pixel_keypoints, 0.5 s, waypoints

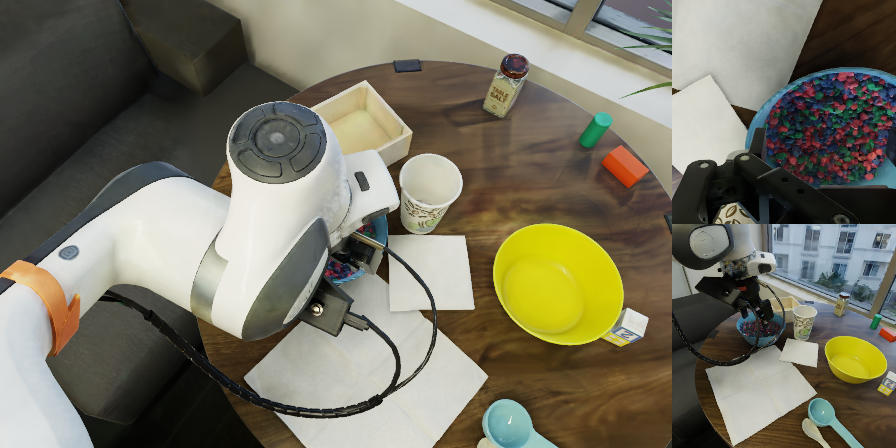R -14 36 700, 8 28 96, -91 -38 18, 87. Camera 742, 1 -46 -89

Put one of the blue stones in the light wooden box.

R492474530539537524468491526
